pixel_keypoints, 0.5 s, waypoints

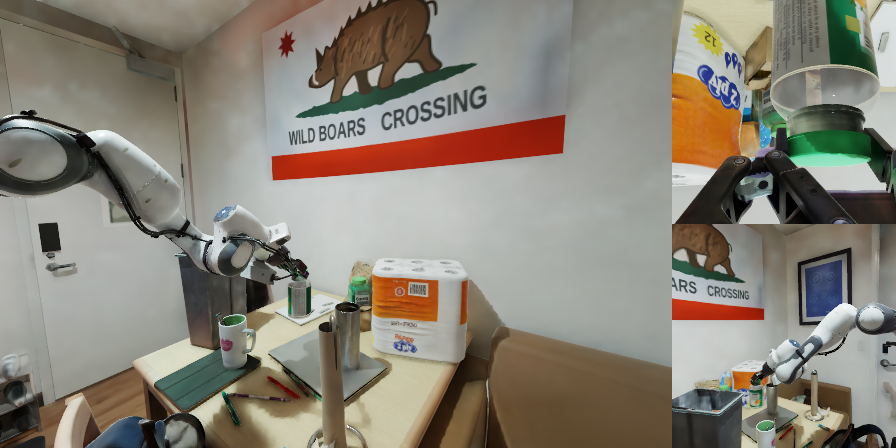R -125 170 923, 46 58 67, -79 -7 61, 58. Camera 566, -2 -99 -11

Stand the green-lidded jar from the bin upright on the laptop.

R454596502478620515470616489
